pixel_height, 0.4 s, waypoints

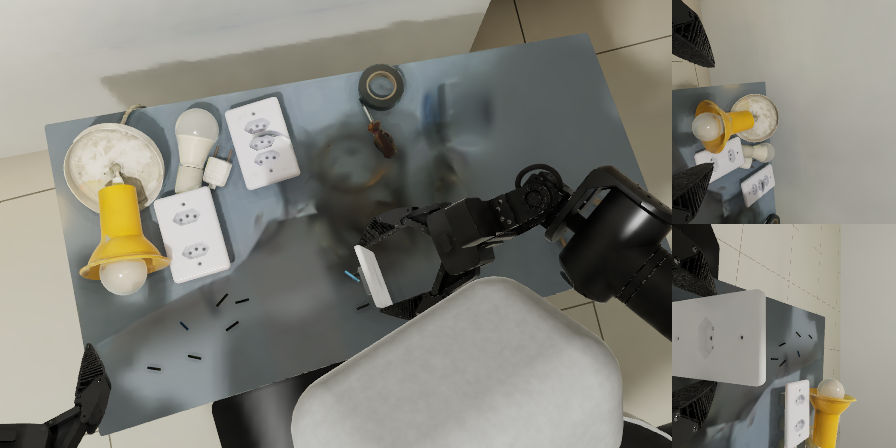R 43 1078 119, -79 52 -31, -36 1 93, 80. L -305 886 34, -1 55 83, 100 -2 3, 92. Camera 1141, 0 98 18, 100 0 0

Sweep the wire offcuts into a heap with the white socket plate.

R331294084500499502480
